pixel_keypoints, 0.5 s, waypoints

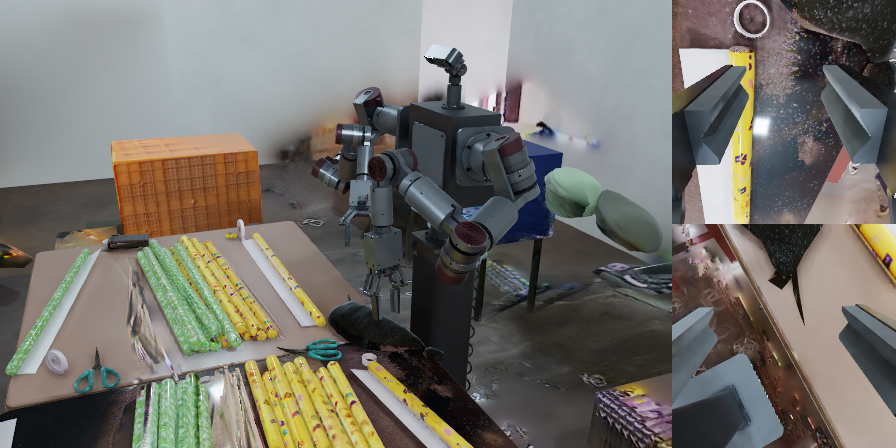R 74 66 1885, -6 98 -21, -99 -4 12, 69. L 120 210 1505, 6 96 26, 83 -19 53, 43. Camera 855, 0 -94 -34

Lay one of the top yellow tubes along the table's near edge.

R503466590526506578502524591 L548560500559626498540635501
